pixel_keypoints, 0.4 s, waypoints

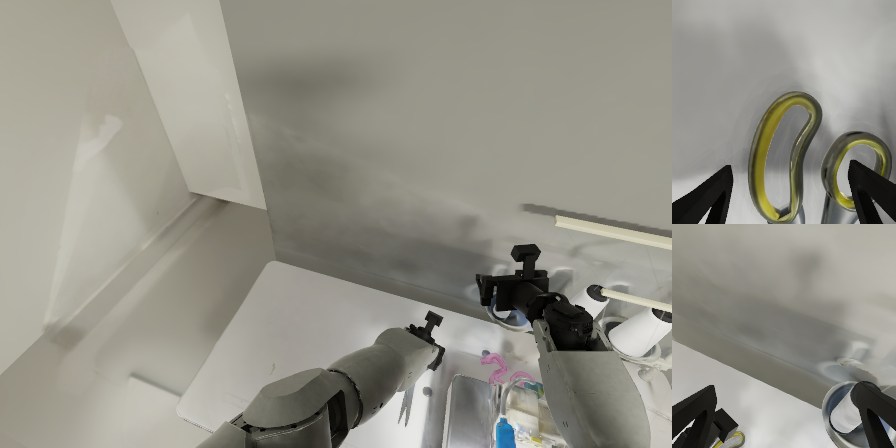R 368 119 750, -6 -26 96, 100 -8 4, 89. L 247 369 970, 25 41 88, 82 39 -41, 74. Base. Camera 975, -2 -71 -71

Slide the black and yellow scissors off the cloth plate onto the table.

R695617500639581500684575500 L582684502600703500567674503 B499501500
